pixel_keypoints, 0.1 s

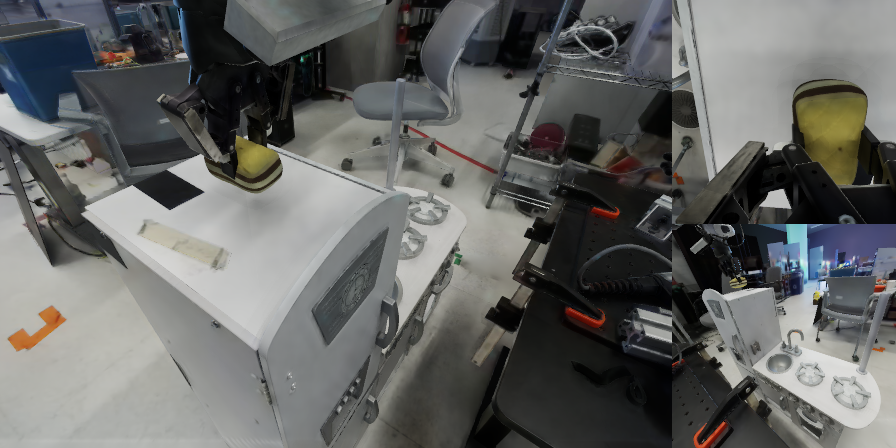R -101 -74 362, -11 66 74, -55 58 -60, 40. Camera 623, 1 -76 -65

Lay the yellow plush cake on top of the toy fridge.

R396227503415393472402407538
